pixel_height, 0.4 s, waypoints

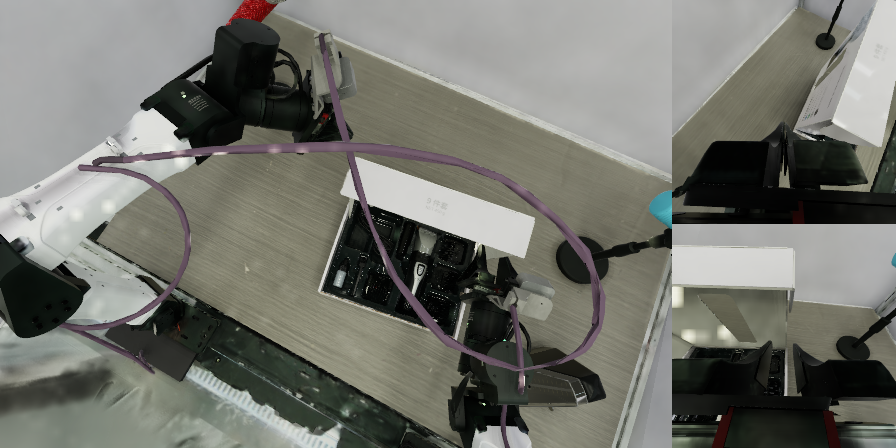R 257 596 107, 31 2 95, 95 -1 -31, 36. L 13 521 292, 90 42 9, 11 -2 -99, 0. Camera 770, -1 97 26, 100 1 0

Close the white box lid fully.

R493285162463501513501 L366141245501517500500
